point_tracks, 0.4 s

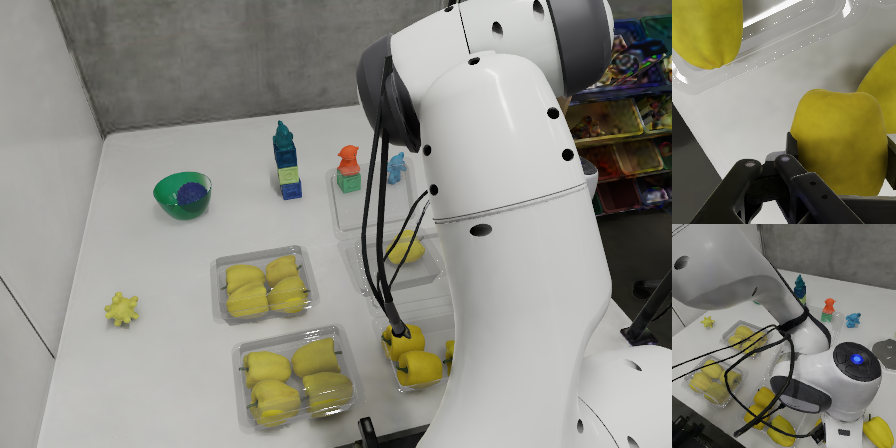R 374 160 975, 1 75 67, 20 -65 73, 60. Camera 860, 0 -75 -66
0: (537.5, 261.9, 0.895)
1: (523.4, 319.1, 0.946)
2: (520.1, 288.4, 1.004)

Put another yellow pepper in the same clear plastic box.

0: (502.3, 259.0, 0.865)
1: (492.2, 313.7, 0.923)
2: (484.5, 291.5, 0.965)
